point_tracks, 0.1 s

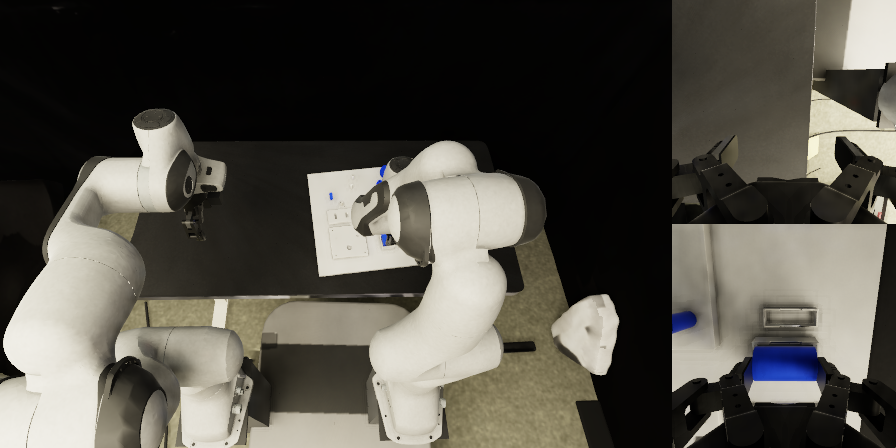R 157 27 1242, -1 51 86, 13 86 -50, 54. L -317 -6 977, -1 54 84, 3 84 -54, 85. Camera 1140, 1 -50 -86
0: (392.5, 211.9, 1.139)
1: (385.1, 222.5, 1.261)
2: (389.8, 243.6, 1.223)
10: (189.5, 191.2, 0.875)
11: (200.8, 240.3, 0.949)
12: (207.1, 203.6, 1.005)

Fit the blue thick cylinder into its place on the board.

0: (392.3, 212.8, 1.144)
1: (386.1, 228.8, 1.256)
2: (388.2, 238.5, 1.239)
